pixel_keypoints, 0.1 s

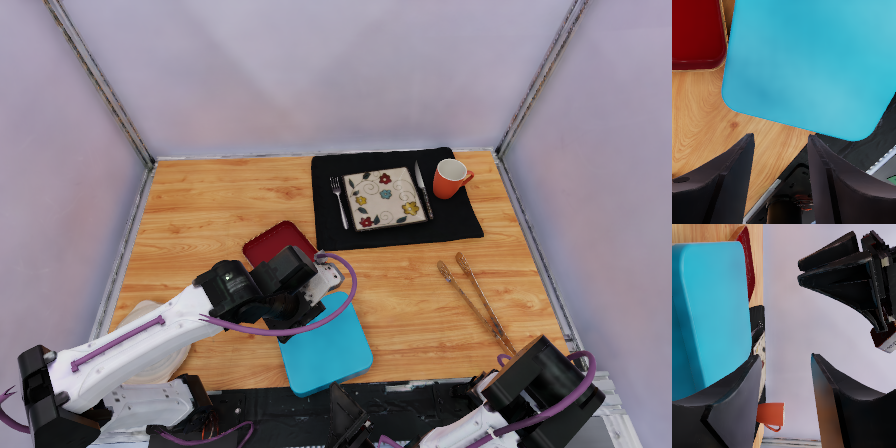R -4 316 666, -70 -56 44, -3 -60 -80, 40. L -89 193 720, 31 31 90, 58 68 -44, 40. Camera 874, 1 -55 -83

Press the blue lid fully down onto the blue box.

done
